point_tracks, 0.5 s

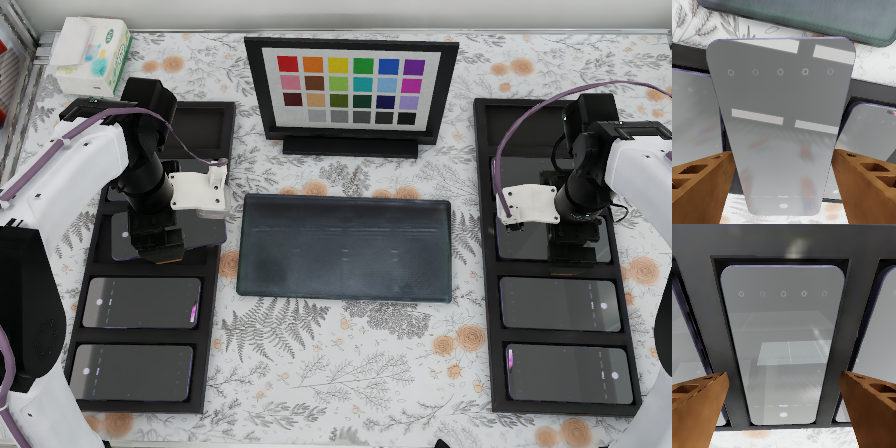R 319 11 895, 2 39 92, 4 -92 39, 88. L -240 1 880, 1 44 90, 18 88 -43, 75. Camera 863, -2 -42 -91
0: (584.5, 196.0, 0.784)
1: (559.1, 266.8, 0.874)
2: (551.6, 198.3, 0.916)
10: (144.3, 183.2, 0.772)
11: (170.5, 255.0, 0.859)
12: (166.7, 196.2, 0.901)

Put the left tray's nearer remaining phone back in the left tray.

0: (584.3, 196.0, 0.784)
1: (559.1, 267.1, 0.873)
2: (551.6, 198.1, 0.916)
10: (116.6, 188.2, 0.775)
11: (141.6, 252.3, 0.869)
12: (149.8, 199.2, 0.902)
